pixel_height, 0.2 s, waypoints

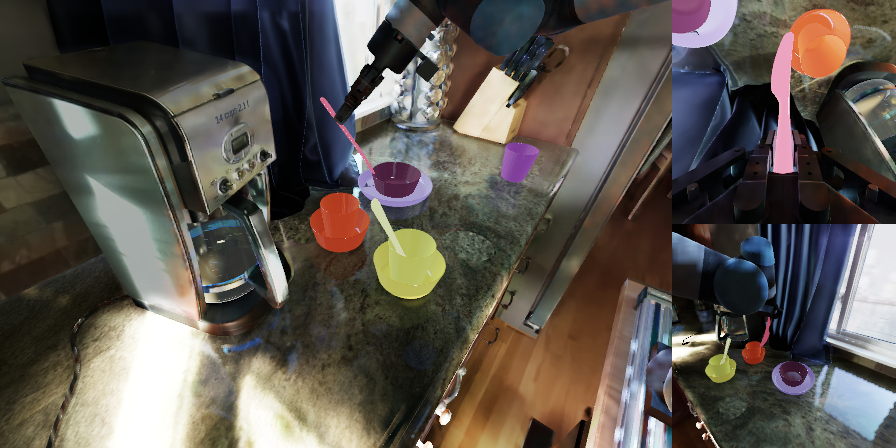R 15 195 607, -59 81 3, -22 -12 -97, 17. Camera 429, -1 60 80, 100 1 0

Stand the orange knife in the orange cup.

R317094288516472521483
